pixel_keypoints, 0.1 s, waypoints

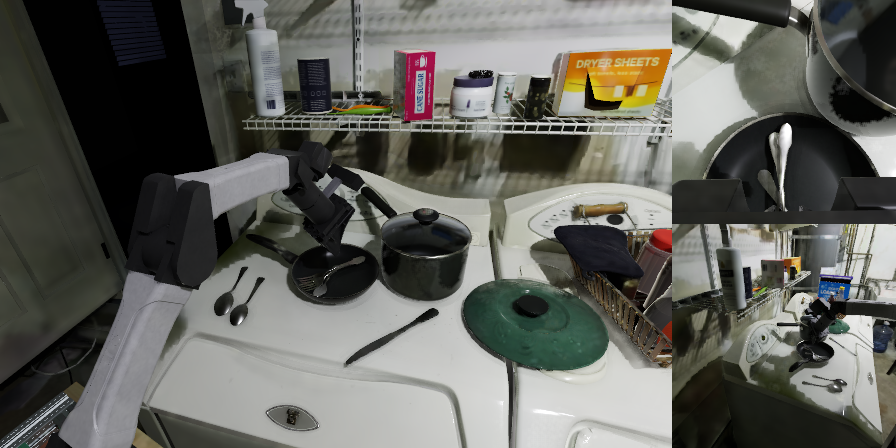R -9 58 807, 51 53 68, 57 38 -72, 20. Camera 542, -5 -86 -50

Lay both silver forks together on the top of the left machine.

R472514549495546547507560543
